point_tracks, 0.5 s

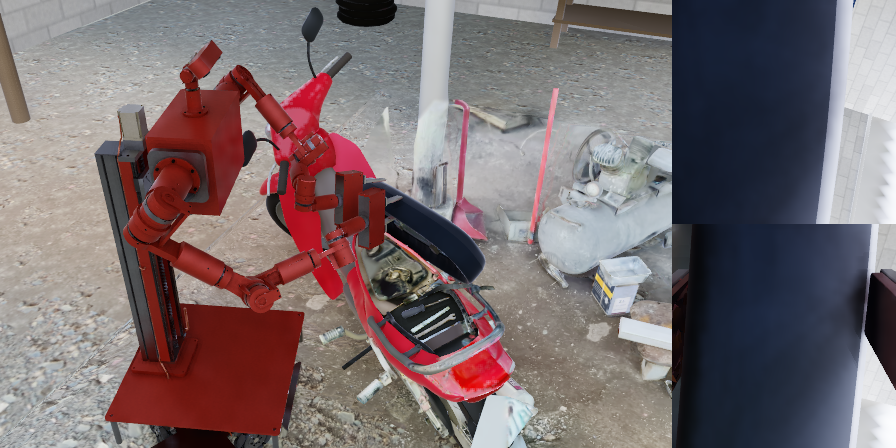R 185 -52 1980, 63 -27 73, -1 -94 -34, 48. L 141 -96 2058, 78 -15 61, 2 -96 -27, 80. Camera 1937, 0 -83 -56
0: (373.8, 217.2, 1.893)
1: (397.0, 217.3, 1.992)
2: (397.5, 195.9, 1.968)
10: (351.5, 198.1, 1.985)
11: (381.4, 177.8, 2.045)
12: (380.1, 208.8, 2.071)

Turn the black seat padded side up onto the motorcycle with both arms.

0: (374.0, 217.3, 1.892)
1: (397.2, 211.3, 1.984)
2: (397.5, 202.3, 1.974)
10: (342.4, 194.2, 1.973)
11: (374.1, 176.7, 2.035)
12: (370.5, 207.9, 2.059)
